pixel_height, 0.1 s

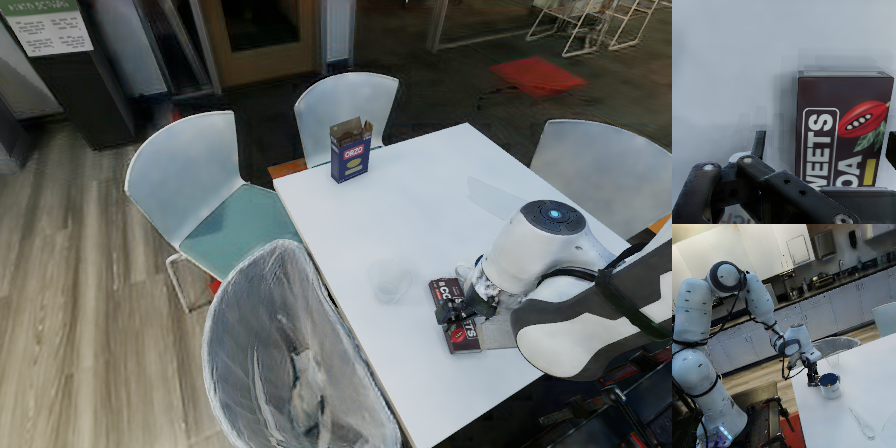R 283 641 279, 1 100 0, -100 1 -7, 88. Camera 662, 2 76 65, 100 -2 0

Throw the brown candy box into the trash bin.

R461327013500500501500
